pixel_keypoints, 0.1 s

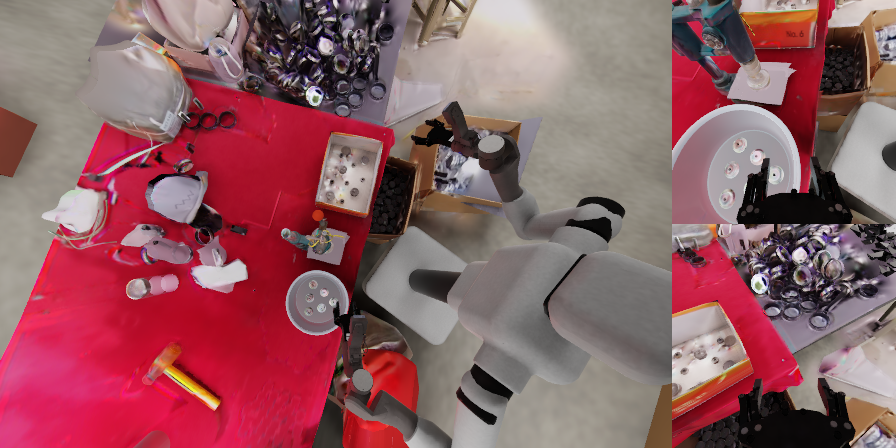R 301 -329 975, -60 -47 65, 68 -72 11, 70. L 35 287 974, -8 -64 76, 99 5 14, 52. Camera 1119, 0 -13 -99

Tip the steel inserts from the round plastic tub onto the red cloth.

R614375501577375501593349501 L514670501519622500502622502
